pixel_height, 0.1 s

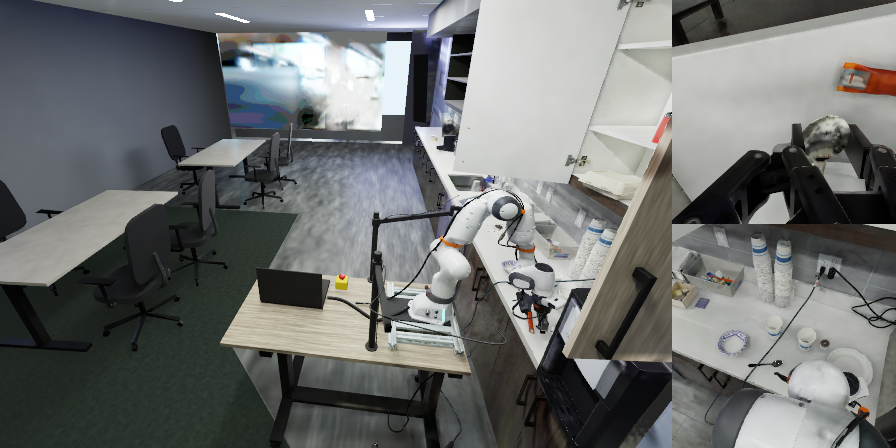R 987 1133 1110, 21 97 -10, 34 2 94, 36. Camera 1191, 0 46 89, 100 0 0

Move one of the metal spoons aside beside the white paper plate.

R542333065501530498464
